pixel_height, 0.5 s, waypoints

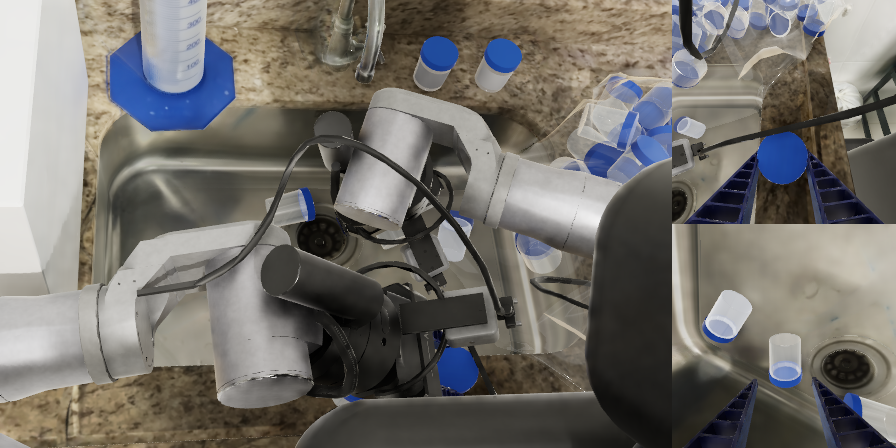R 220 880 459, 27 94 21, -84 34 -42, 56. L 240 722 214, 77 64 7, 9 -1 -100, 45. Camera 954, 15 88 44, 99 -17 0

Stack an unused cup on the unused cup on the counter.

R387219068501501499499 L449372227501500500487
